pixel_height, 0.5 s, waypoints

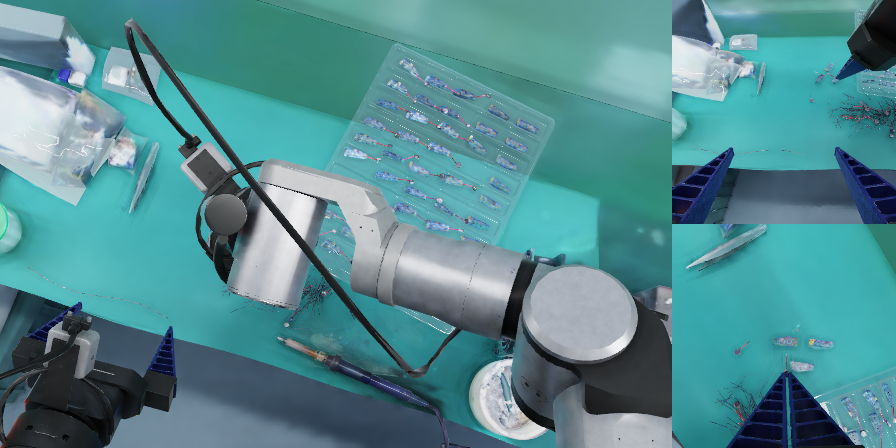R -99 983 199, -24 94 26, 73 0 69, 5. L -236 928 75, 19 59 79, 97 2 -26, 103. Camera 1016, 0 98 20, 100 0 0

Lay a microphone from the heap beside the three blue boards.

R256207022500507501495
